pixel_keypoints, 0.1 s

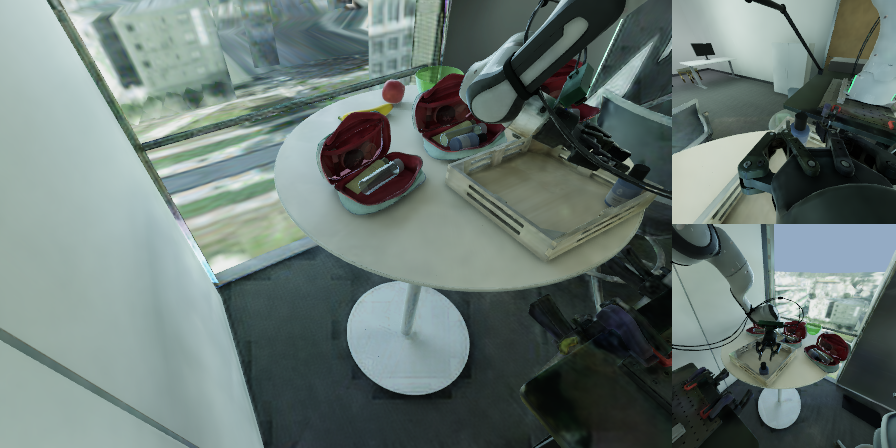R 563 -121 635, 81 55 -20, -56 61 -56, 49. Camera 500, -8 -71 -70

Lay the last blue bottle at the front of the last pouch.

R736369486794403488792428493
